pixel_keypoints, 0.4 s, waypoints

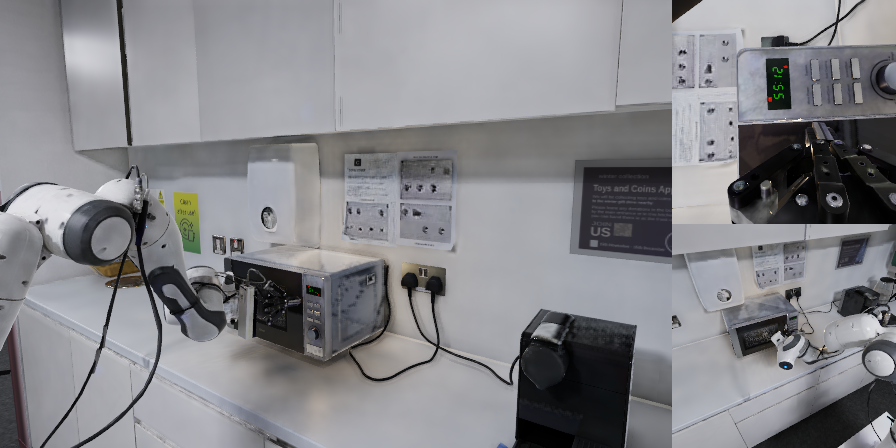R -115 217 1219, 91 1 42, -7 99 12, 1. Camera 551, -1 -99 -13

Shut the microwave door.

R411627481454619484453626483
